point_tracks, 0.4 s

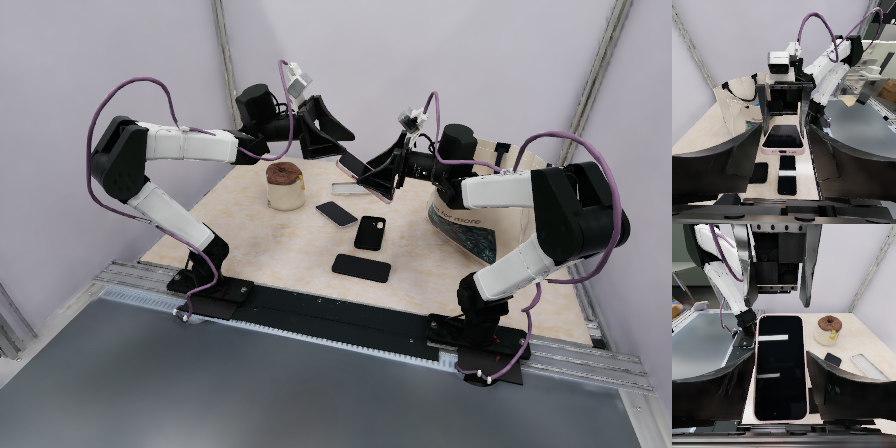R 68 -117 843, -96 -22 17, 27 -55 79, 75. L 19 -178 812, 96 1 -29, -25 55 -80, 72. Camera 668, 0 -82 -57
0: (421.1, 181.9, 0.822)
1: (362.1, 180.8, 0.805)
2: (370.9, 161.9, 0.881)
10: (292.5, 143.2, 0.847)
11: (339.5, 148.6, 0.775)
12: (349.5, 132.2, 0.848)

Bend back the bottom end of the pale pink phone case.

0: (418.4, 178.8, 0.822)
1: (360.1, 177.5, 0.809)
2: (366.9, 162.0, 0.874)
10: (292.5, 143.6, 0.848)
11: (339.4, 149.2, 0.776)
12: (349.5, 133.0, 0.851)
